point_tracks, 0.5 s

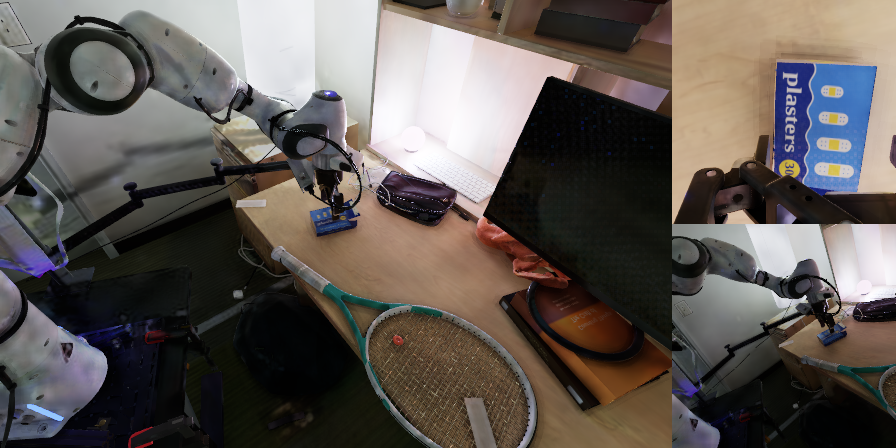R -18 -42 994, 0 72 69, -36 -65 67, 88. Camera 715, 0 -72 -69
0: (329.3, 176.6, 0.911)
1: (336.5, 221.7, 0.958)
2: (323.6, 198.9, 1.030)

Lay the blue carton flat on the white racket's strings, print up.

0: (330.4, 186.0, 0.930)
1: (336.5, 229.9, 0.977)
2: (325.4, 206.6, 1.050)
